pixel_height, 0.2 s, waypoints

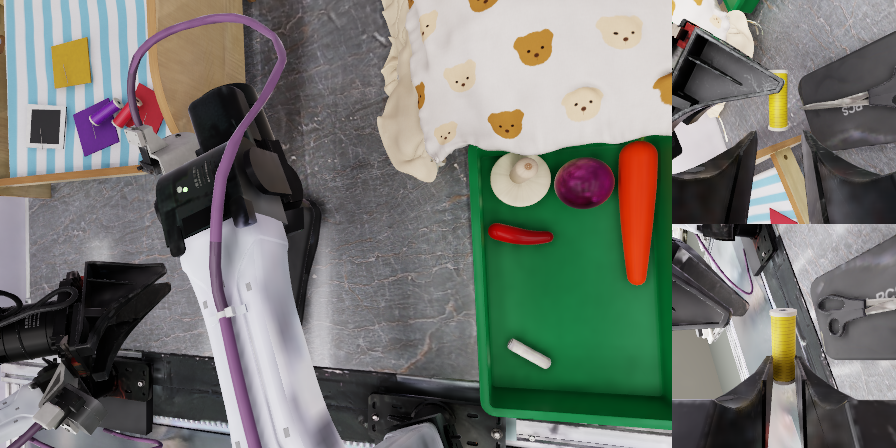R -294 449 -57, -80 52 -31, 32 80 51, 18. L -349 420 -74, 82 56 10, -38 67 -64, 35. Camera 675, -29 96 0, 96 29 0

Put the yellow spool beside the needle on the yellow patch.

R212269226501501500486 L156285255500500500501
